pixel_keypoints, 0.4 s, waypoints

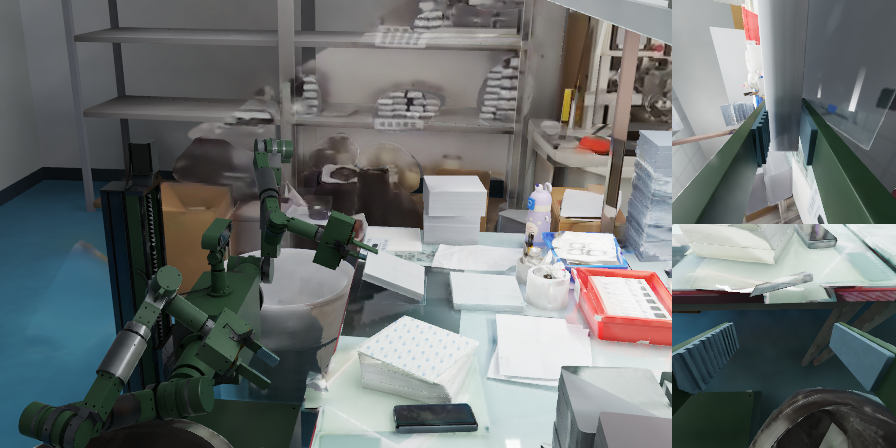R -146 313 1578, 79 60 12, -13 35 -93, 86. L 101 87 2091, 93 36 0, -33 86 38, 22. Base. Camera 873, 0 -94 -34

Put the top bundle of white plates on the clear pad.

L496526501535552499537544503
